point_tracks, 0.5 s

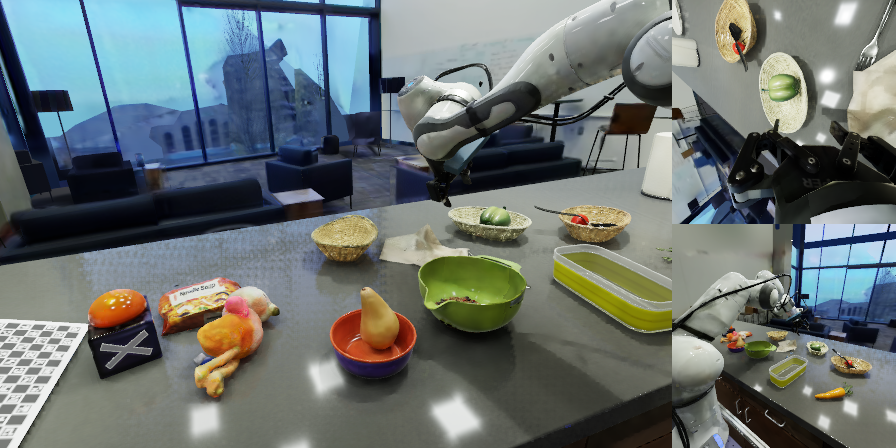R 335 -79 1001, 50 66 56, -67 71 -23, 87. Camera 422, -5 -94 -34
0: (443.6, 162.0, 0.934)
1: (469.8, 181.7, 1.014)
2: (446.7, 208.7, 0.989)

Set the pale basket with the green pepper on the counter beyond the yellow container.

done
